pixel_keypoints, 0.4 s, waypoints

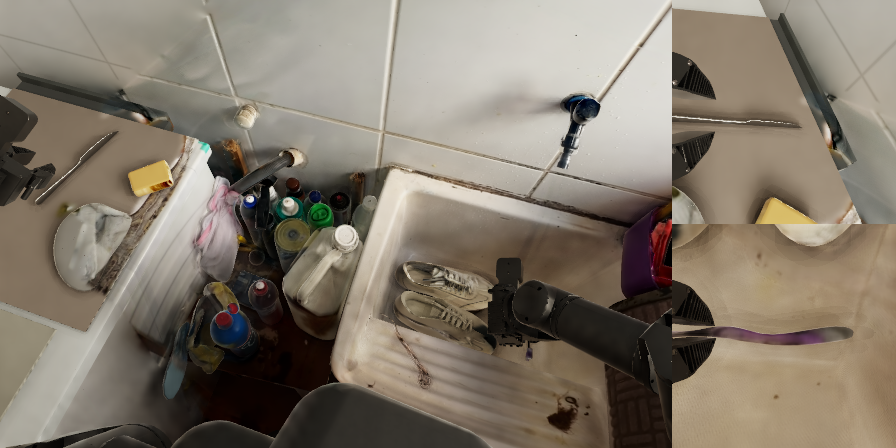R 432 254 973, 51 41 76, 85 -9 -52, 9. L -517 -102 742, -13 -24 96, 77 59 26, 28. Camera 751, 0 -45 -89

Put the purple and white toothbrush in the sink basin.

R679652514684669510694670515 L159426500216426501188398499
